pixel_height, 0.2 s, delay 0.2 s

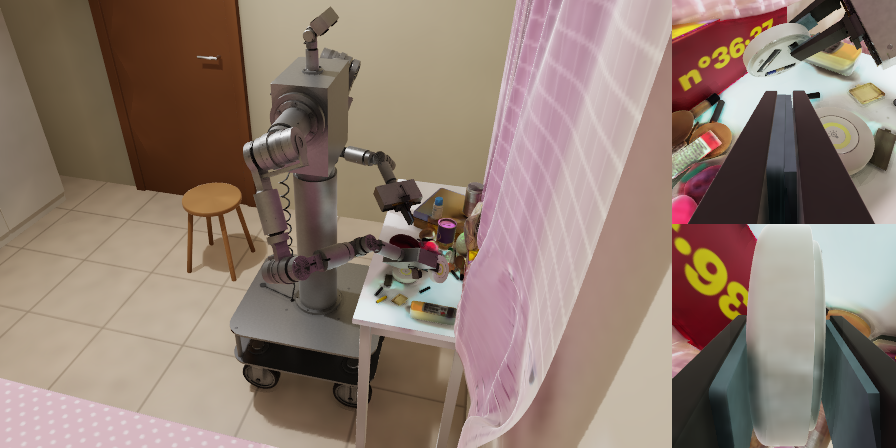R 311 1039 1271, 76 57 31, -62 49 61, 22. L 257 976 1454, 33 41 -85, -93 0 -37, 0. Base. Camera 1138, 0 56 83, 100 0 0

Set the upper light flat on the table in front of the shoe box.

R439271094449471487493 L410220162500500500500 B500500500
